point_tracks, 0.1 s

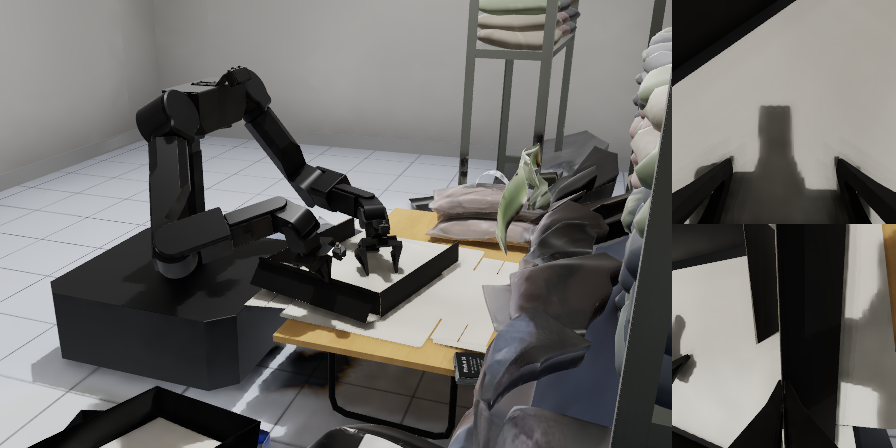R -23 134 1700, 39 80 45, -57 59 -57, 1. L 127 129 1913, 14 94 -31, -98 7 -20, 80. Camera 793, 0 -94 -34
0: (306.9, 239.7, 1.645)
1: (329.0, 275.5, 1.706)
2: (324.1, 280.9, 1.694)
10: (375.1, 229.9, 1.950)
11: (364.4, 272.1, 1.903)
12: (398.8, 269.0, 1.923)

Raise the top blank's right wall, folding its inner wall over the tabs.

0: (319.2, 223.0, 1.671)
1: (338.7, 261.9, 1.724)
2: (334.2, 266.3, 1.711)
10: (374.8, 230.9, 1.953)
11: (363.5, 273.2, 1.907)
12: (398.0, 270.4, 1.927)
